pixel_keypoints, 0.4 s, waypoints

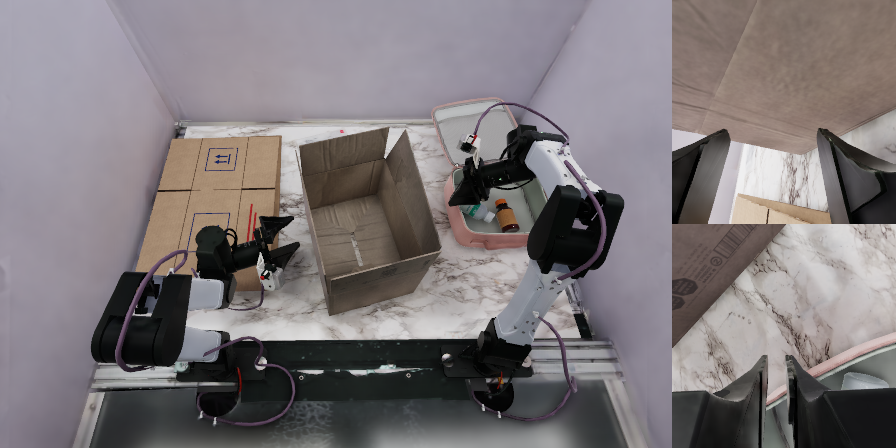R 303 -68 888, -78 17 61, 42 -59 69, 13. L -106 25 832, 93 -27 24, 12 86 50, 74. Camera 854, 0 -49 -87

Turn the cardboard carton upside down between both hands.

R641456512590474483591468476 L407536500460541502453488498
